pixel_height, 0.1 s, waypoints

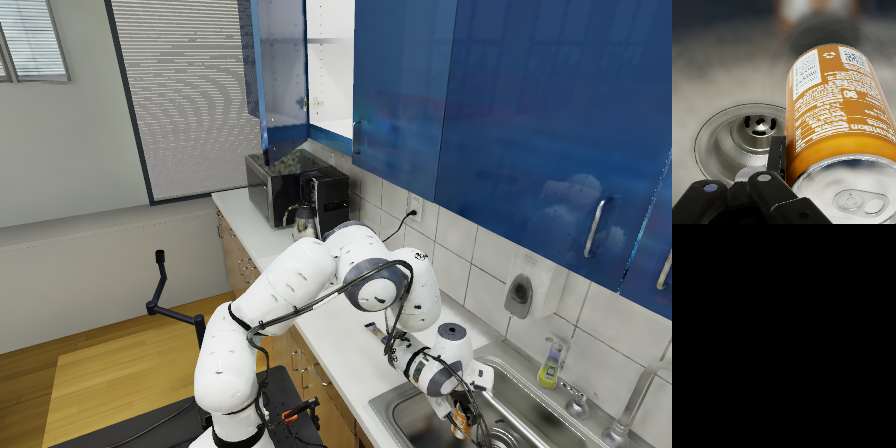R 370 957 756, 25 96 8, -31 0 95, 58. Camera 941, 0 42 91, 100 0 0

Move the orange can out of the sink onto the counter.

R461394064499500501459
